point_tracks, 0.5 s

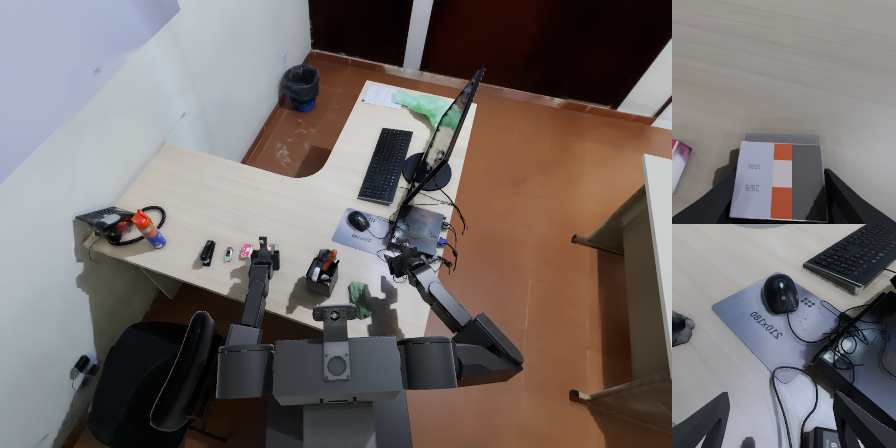R 206 103 1347, -39 -37 85, 89 -38 24, 67. L -256 105 1475, 2 -39 92, 100 0 -2, 52. Camera 1321, -1 -54 -84
0: (413.7, 269.3, 1.246)
1: (384.0, 258.2, 1.336)
2: (405.1, 248.4, 1.358)
10: (263.4, 266.7, 1.364)
11: (278.7, 251.5, 1.474)
12: (260.1, 251.4, 1.476)

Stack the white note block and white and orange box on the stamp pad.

0: (413.7, 269.2, 1.245)
1: (383.9, 258.2, 1.336)
2: (405.2, 248.3, 1.358)
10: (263.2, 266.6, 1.367)
11: (273.5, 251.8, 1.478)
12: (265.5, 251.7, 1.479)
